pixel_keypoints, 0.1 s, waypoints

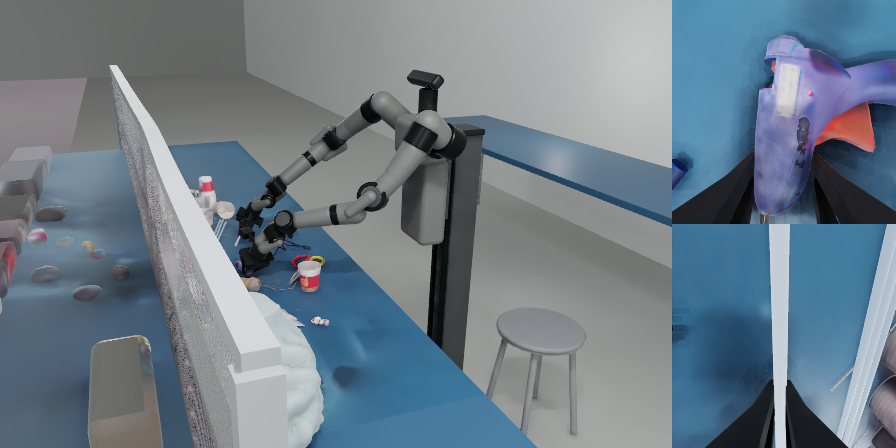R -367 39 2300, -49 78 40, -87 -46 -16, 6. L -289 154 1986, -39 62 68, 80 -14 59, 35. Camera 843, 0 -94 -34

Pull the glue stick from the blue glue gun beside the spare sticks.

R419479500409518500401512500 L425537500423566503405571499
